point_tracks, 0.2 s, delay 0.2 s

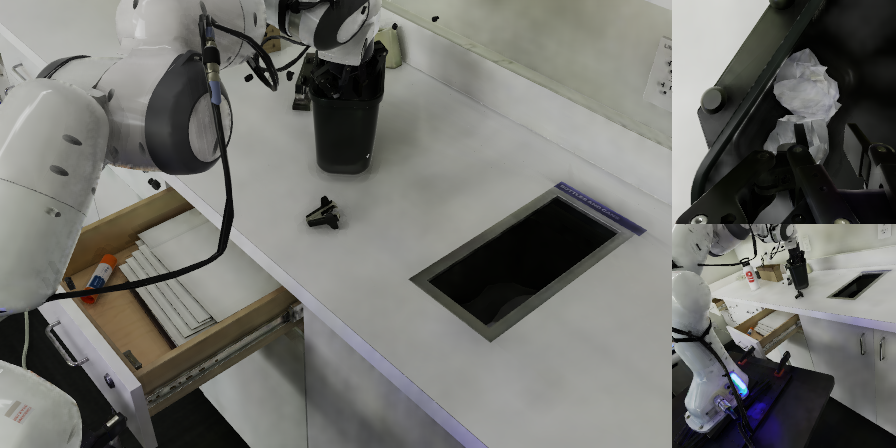R 21 -227 1355, -2 48 87, 87 -43 26, 33. Camera 849, 0 -75 -66
0: (350.6, 46.1, 1.250)
1: (334.6, 99.3, 1.348)
2: (361.0, 87.5, 1.362)

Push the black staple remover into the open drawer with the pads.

0: (338.8, 0.2, 1.190)
1: (324.6, 64.5, 1.281)
2: (348.7, 49.7, 1.301)
